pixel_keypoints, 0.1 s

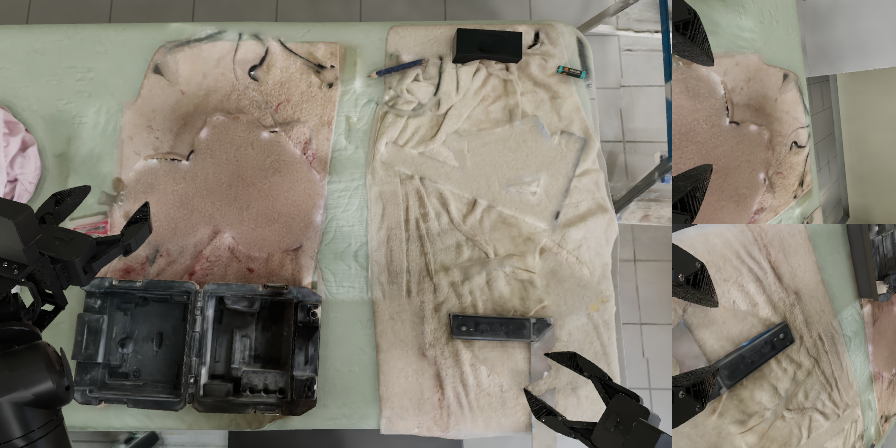R 322 239 763, -53 -30 79, 52 -86 2, 59. L -329 -49 736, 24 -66 72, 96 25 -9, 92. Camera 853, -2 -17 -98

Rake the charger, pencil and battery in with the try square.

R772833505686778502720718500
